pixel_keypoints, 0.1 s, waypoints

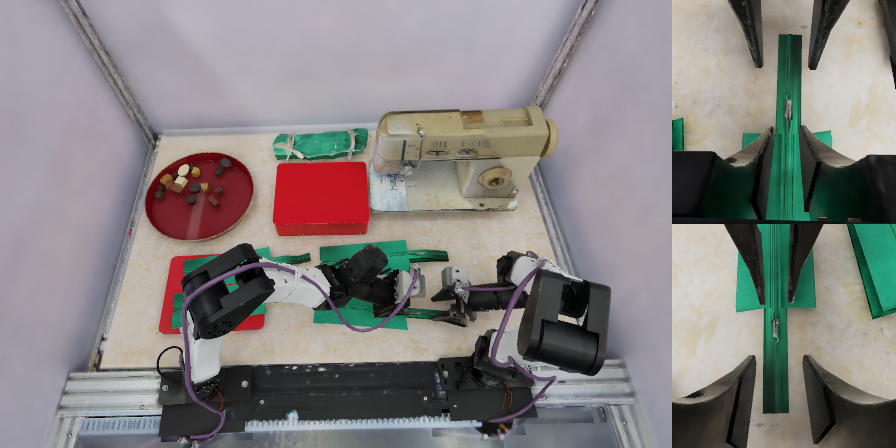R 231 195 942, -88 18 45, 9 -85 51, 41. L 165 193 950, 87 31 38, -8 85 -52, 22. Camera 954, -2 -51 -86

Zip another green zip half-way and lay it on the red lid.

R651619501598647499597606502 L529605500572639498572609502
